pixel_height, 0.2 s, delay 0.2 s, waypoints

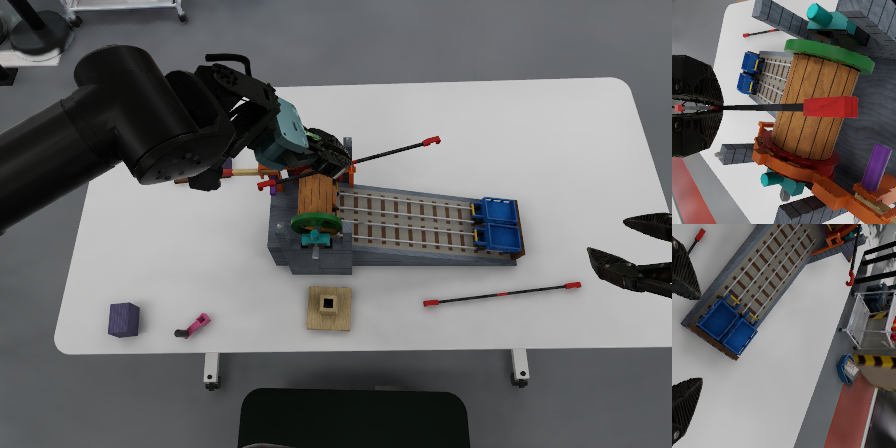R 367 637 245, -42 67 61, 83 0 57, 71. L -6 617 365, 65 75 13, -28 7 96, 3. Camera 860, -3 92 39, 100 4 0

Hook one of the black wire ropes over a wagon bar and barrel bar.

R604236222500500500501 L393186211503519518497
